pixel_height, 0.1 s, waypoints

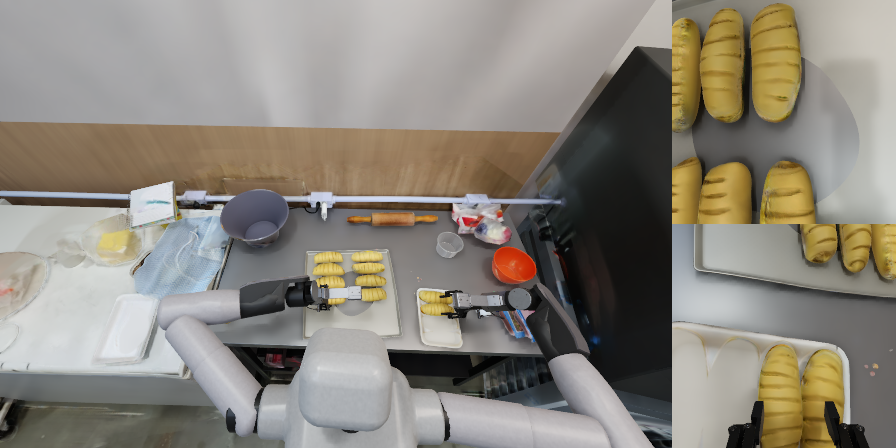R 382 948 392, -57 78 26, 3 -29 96, 49. L -27 984 433, 25 91 34, 4 34 -94, 46. Camera 1018, 0 78 62, 100 0 0

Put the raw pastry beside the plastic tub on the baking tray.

R439309046499499500499 L328297032500500500505
